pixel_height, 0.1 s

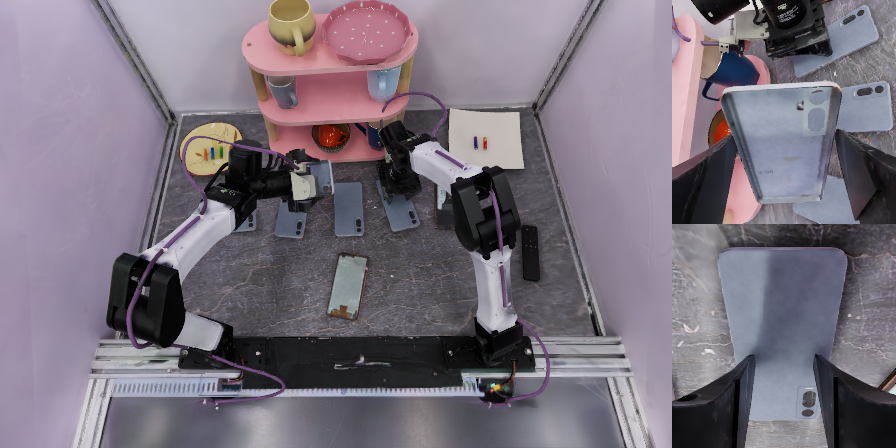R 126 964 577, -7 96 27, 97 1 22, 47. L -77 783 520, 88 34 33, 9 56 -82, 80. Camera 989, -4 89 46, 100 4 0

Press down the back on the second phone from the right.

R400206002491500496501 L328180211528521493487
